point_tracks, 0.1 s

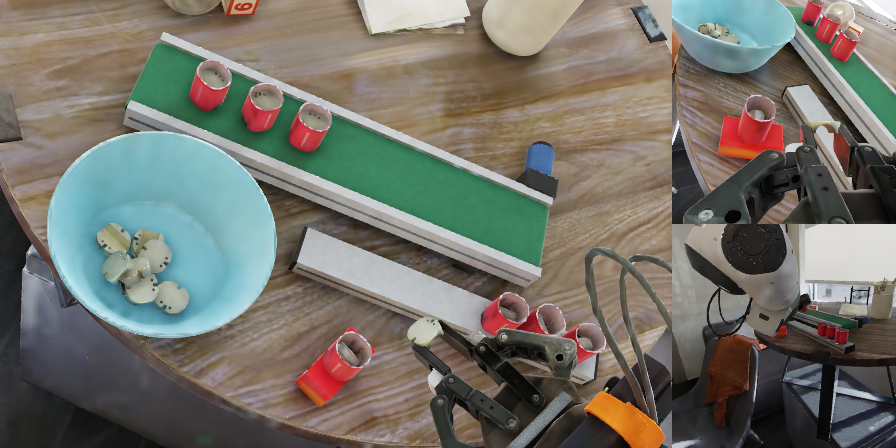R 79 95 713, -66 -53 54, 72 -66 24, 22. Camera 711, 31 -43 -85
0: (559.6, 447.2, 0.649)
1: (418.6, 364.7, 0.708)
2: (456.2, 327.3, 0.718)

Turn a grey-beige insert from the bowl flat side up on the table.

0: (580.3, 461.6, 0.670)
1: (450.5, 365.7, 0.724)
2: (467.7, 350.9, 0.733)
